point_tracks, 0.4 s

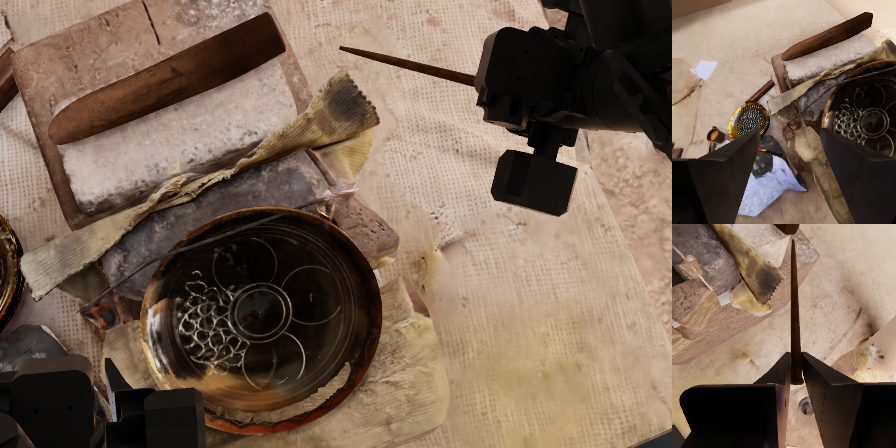R 137 -110 876, -45 -12 89, 24 -97 -1, 7. L -195 111 775, -19 -52 83, 98 -7 18, 56. Camera 1193, 0 -29 -96
0: (602.5, 90.5, 0.770)
1: (500.4, 105.1, 0.876)
2: (508.6, 72.5, 0.876)
10: (62.0, 499.7, 0.675)
11: (119.3, 372.8, 0.782)
12: (11.5, 382.5, 0.768)

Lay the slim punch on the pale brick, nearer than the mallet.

0: (452.4, 41.4, 0.774)
1: (362.5, 79.9, 0.876)
2: (357.4, 55.7, 0.874)
10: (61.8, 499.7, 0.675)
11: (119.1, 372.8, 0.782)
12: (11.2, 382.4, 0.768)
